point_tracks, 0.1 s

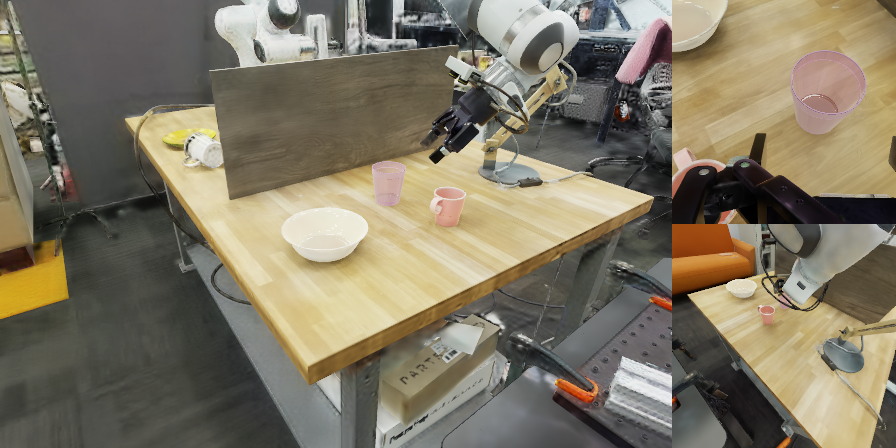R 196 -154 903, -70 63 34, -3 -50 87, 87. Camera 421, -2 -88 -48
0: (471.5, 112.6, 0.862)
1: (432.2, 161.8, 0.856)
2: (421.5, 144.5, 0.949)

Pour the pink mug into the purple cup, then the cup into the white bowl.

0: (463.7, 114.5, 0.880)
1: (426.5, 163.1, 0.870)
2: (415.1, 146.7, 0.965)
